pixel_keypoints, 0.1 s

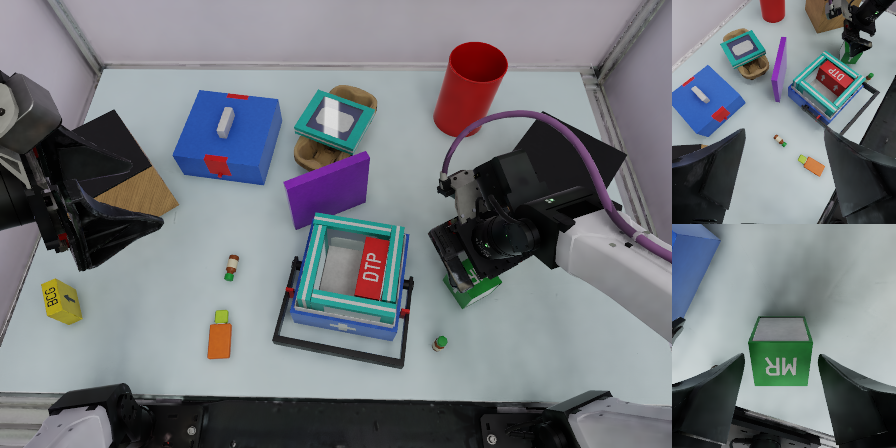R 222 71 678, -13 18 97, 88 -42 20, 78. L -213 -35 438, 77 -31 56, 57 74 -37, 82. Camera 707, -1 -45 -89

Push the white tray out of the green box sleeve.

R674567526609596522661555522 L159502500319505498279399502
